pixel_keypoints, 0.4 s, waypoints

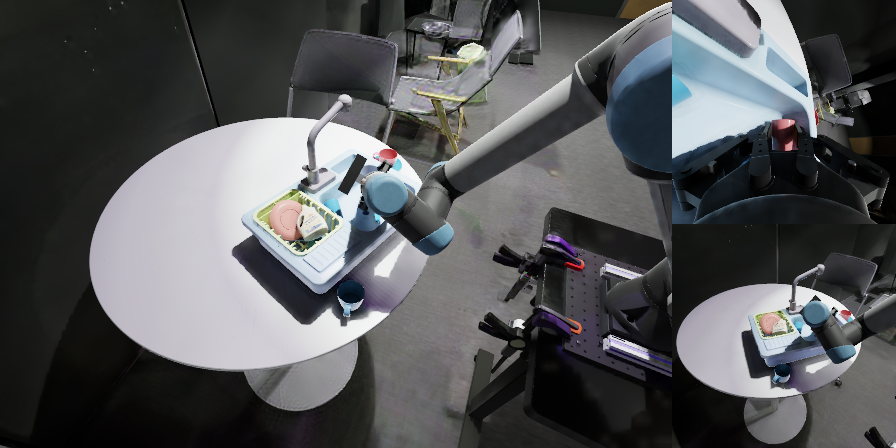R 96 -107 883, 2 -19 98, 48 -86 -18, 33. Camera 658, 0 -67 -74

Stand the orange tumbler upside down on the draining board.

R542416434536420440539409446
